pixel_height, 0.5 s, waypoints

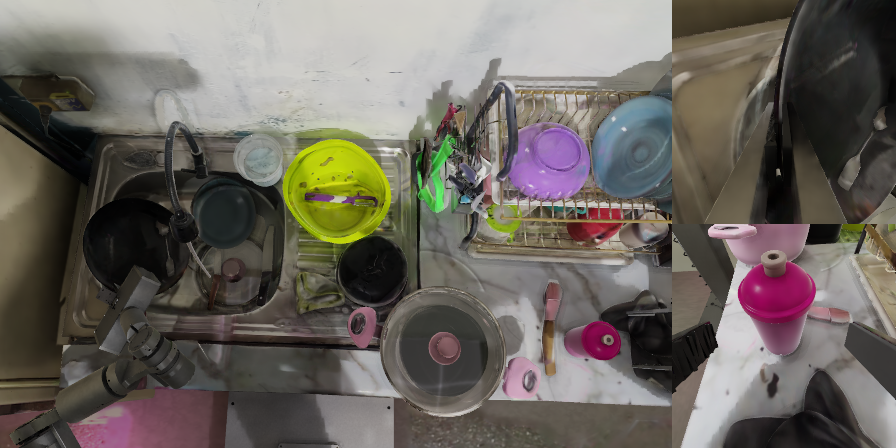R 607 1095 57, -81 59 3, 6 3 100, 96. L -495 1197 172, -51 75 42, 49 -15 86, 3. Camera 1362, 0 96 26, 100 0 0

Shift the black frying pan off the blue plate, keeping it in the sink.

R637339268500500500500 L135281119492500492497
